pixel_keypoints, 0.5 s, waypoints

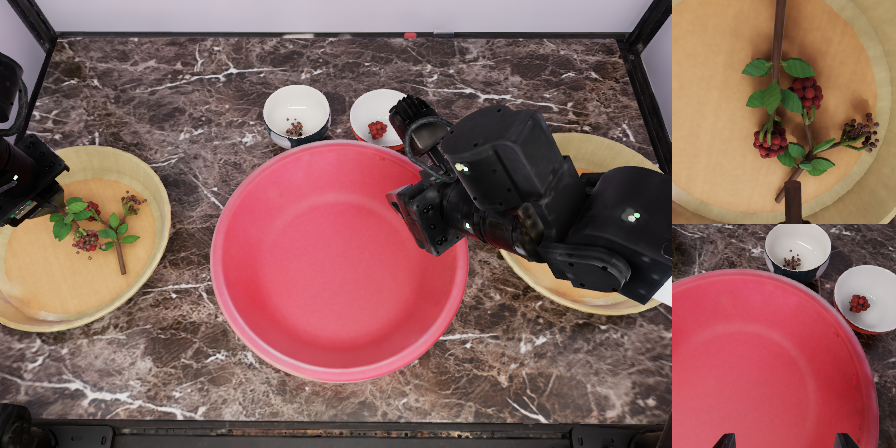R 86 -40 552, -43 -23 88, 80 -55 25, 48. L -377 -27 652, -2 31 95, 67 -70 24, 6. Camera 706, -1 -44 -90

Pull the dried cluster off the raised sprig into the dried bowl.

R531483554445513514474448525 L309381519359461495352478492
